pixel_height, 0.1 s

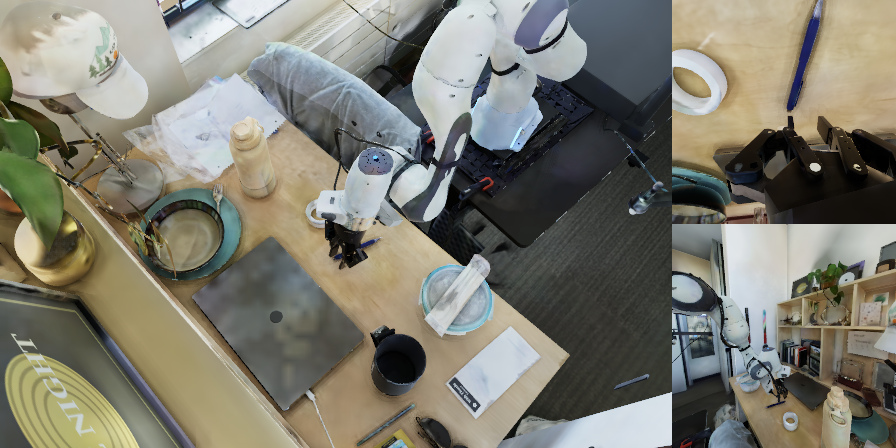R -9 1178 499, -22 96 -20, 58 -3 -81, 35. Camera 1219, -1 89 45, 100 1 0

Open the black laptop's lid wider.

R332265035492487515501
